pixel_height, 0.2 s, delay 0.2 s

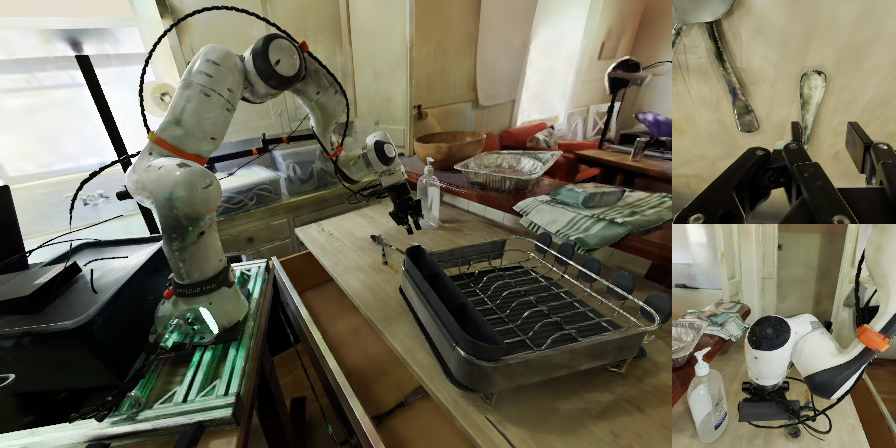R 220 455 851, 28 89 -35, 81 -3 58, 38. Camera 514, -5 43 90, 99 11 0

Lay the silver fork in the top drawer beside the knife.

R414230059497501501501
